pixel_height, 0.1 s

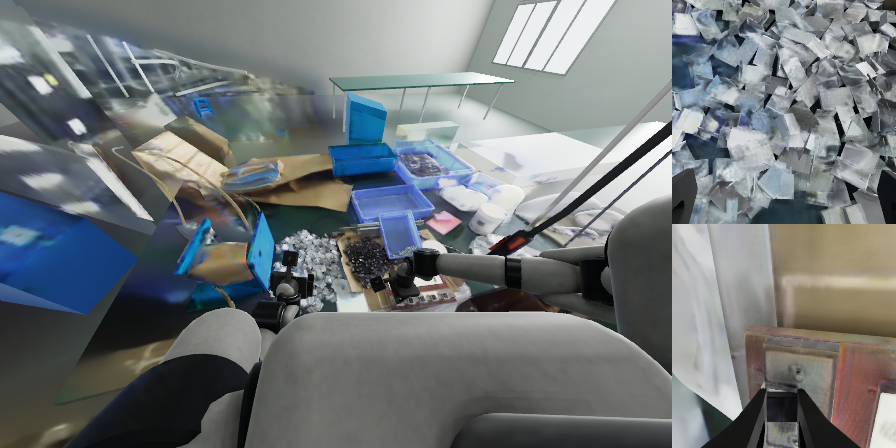R 220 656 271, -2 97 -24, -13 24 96, 15. L -132 593 325, 7 65 76, 100 0 -9, 89. Base. Camera 697, 0 72 70, 100 0 0

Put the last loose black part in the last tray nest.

R398299041500500500515 L297276104 B500500500
